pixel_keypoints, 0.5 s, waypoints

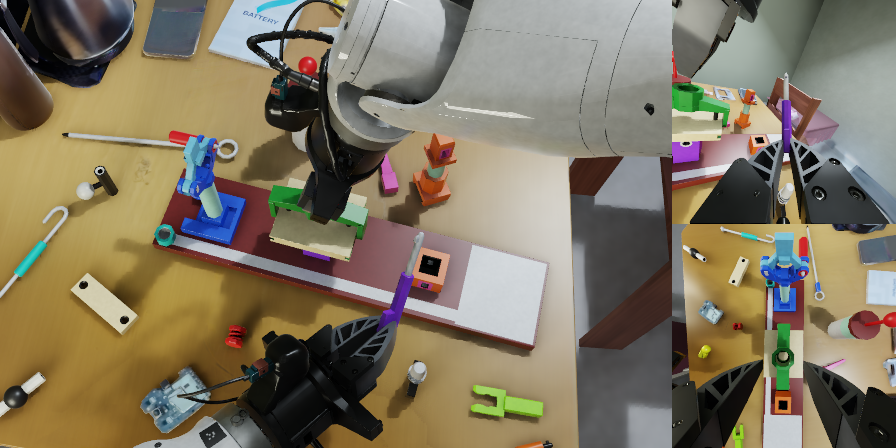R -9 -41 726, -26 32 91, 28 -88 39, 49. L 50 101 700, 73 -52 45, 68 43 -60, 12. Camera 834, 0 -41 -91

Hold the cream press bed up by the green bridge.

R527365503482489502502396504 L460771501557661505543646495
